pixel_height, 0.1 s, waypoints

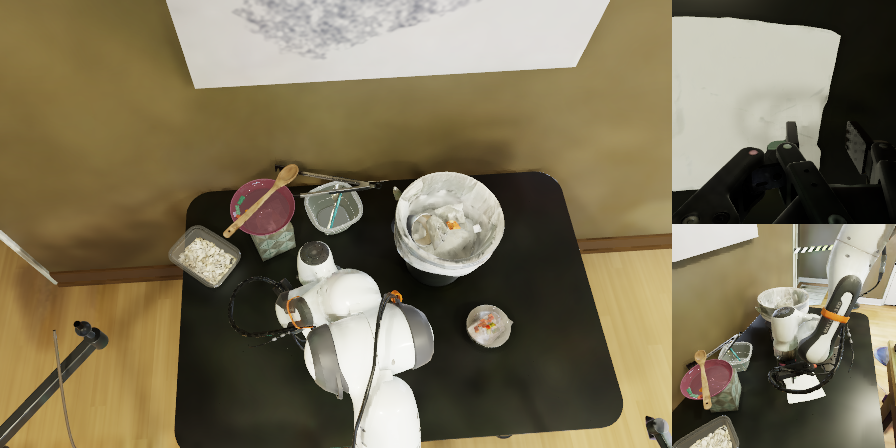R -56 1553 549, 0 100 -1, -61 1 79, 40. Camera 1602, 0 89 46, 100 0 0

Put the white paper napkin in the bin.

R318303047500500500499
